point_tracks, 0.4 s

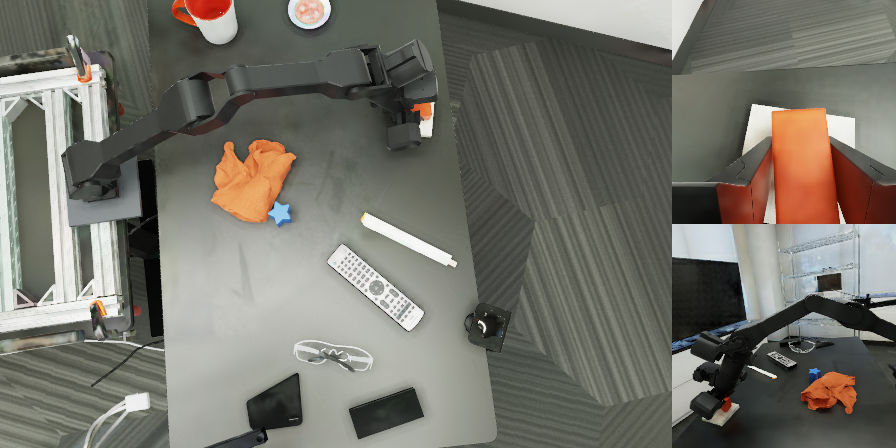R 160 -222 1145, 58 11 81, 4 98 -17, 27. Camera 1125, 0 -18 -98
0: (387.1, 91.9, 1.047)
1: (417.4, 98.6, 1.149)
2: (419.0, 121.8, 1.141)

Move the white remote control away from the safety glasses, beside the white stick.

0: (386.9, 93.5, 1.055)
1: (416.4, 97.1, 1.158)
2: (418.5, 126.3, 1.148)
